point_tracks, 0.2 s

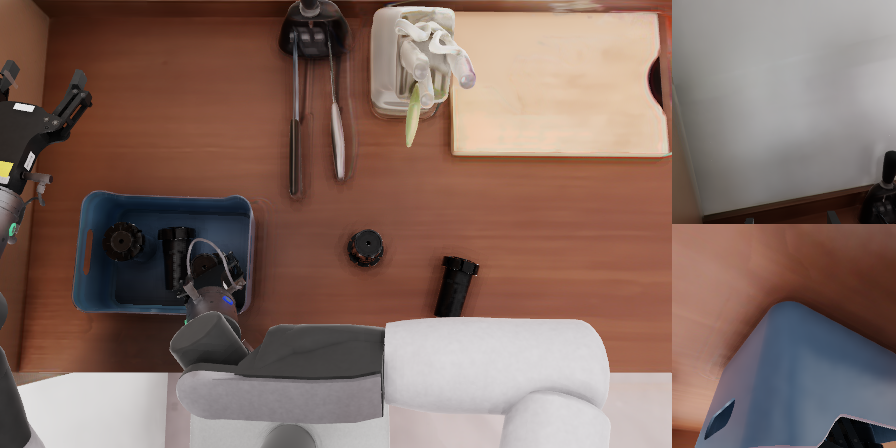R -183 64 783, -25 -29 92, -87 49 -8, 41. L -320 -159 593, 16 -91 38, 99 16 -2, 70. Camera 849, 0 -16 -99
0: (212.7, 303.9, 0.672)
1: (227.9, 257.9, 0.785)
2: (190.2, 279.1, 0.780)
10: (0.0, 174.5, 0.547)
11: (83.7, 84.8, 0.592)
12: (3.2, 71.7, 0.594)

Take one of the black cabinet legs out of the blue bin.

0: (212.9, 303.8, 0.672)
1: (215.4, 264.4, 0.784)
2: (203.2, 271.3, 0.782)
